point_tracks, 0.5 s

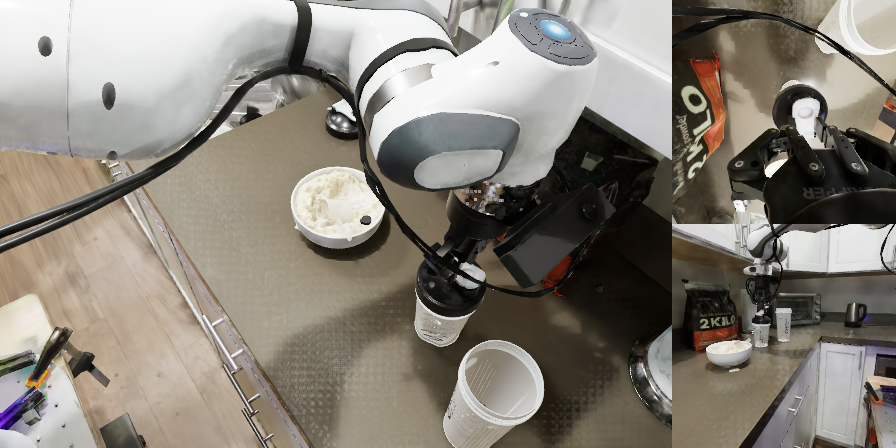R 158 54 654, 0 57 82, -77 53 -37, 32. Camera 728, 1 -62 -78
0: (479.7, 211.0, 0.555)
1: (471.3, 254.6, 0.663)
2: (444.2, 276.9, 0.644)

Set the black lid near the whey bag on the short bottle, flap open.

0: (478.7, 209.5, 0.551)
1: (463.8, 263.6, 0.651)
2: (459.4, 275.6, 0.640)
